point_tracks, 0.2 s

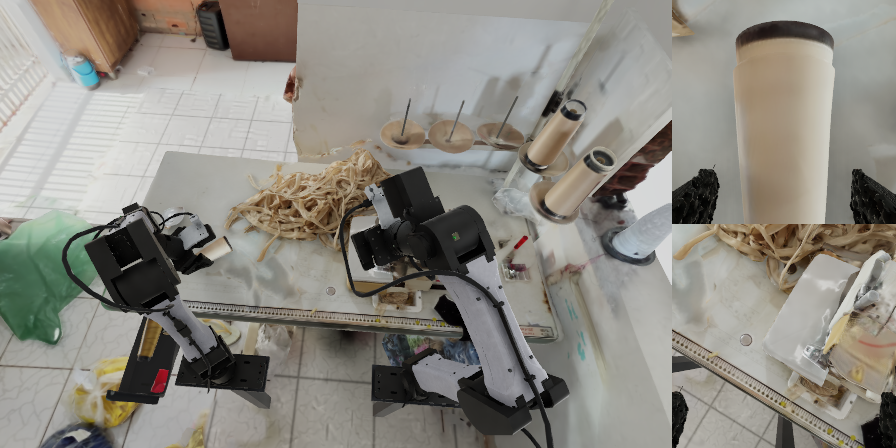R 86 30 701, -24 7 97, 90 -36 25, 94. L -363 83 997, 44 22 87, 52 72 -45, 67. Camera 926, 3 -52 -85
0: (407.0, 237.8, 0.585)
1: (354.2, 250.7, 0.687)
2: (405.3, 229.1, 0.715)
10: (167.4, 246.7, 0.893)
11: (210.1, 266.2, 0.977)
12: (198.7, 242.2, 1.016)

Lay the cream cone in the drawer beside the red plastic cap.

0: (407.1, 237.9, 0.584)
1: (354.2, 250.8, 0.686)
2: (405.4, 229.1, 0.715)
10: (168.4, 248.2, 0.896)
11: (211.0, 266.8, 0.983)
12: (198.8, 243.0, 1.021)
